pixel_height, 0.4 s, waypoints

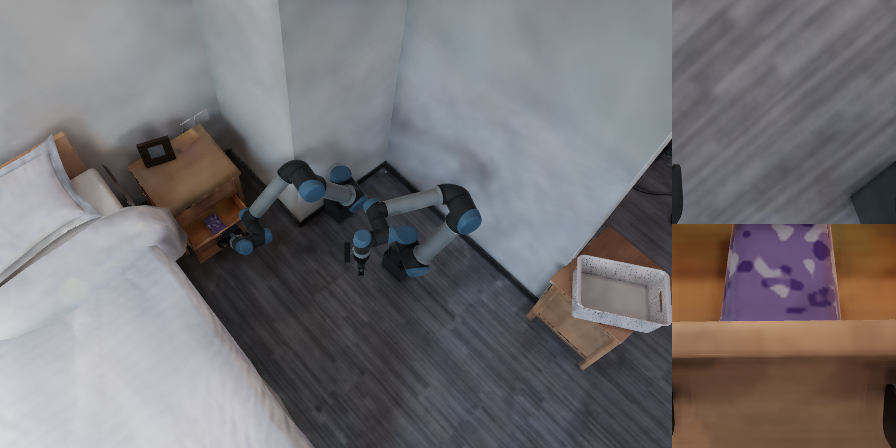R -577 2710 1469, -48 65 59, 77 0 63, 85. L 124 2490 1186, 1 100 1, 1 -1 100, 85. Camera 2947, 0 87 49, 100 0 0

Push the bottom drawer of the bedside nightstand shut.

R224232237500500500501 L361266457
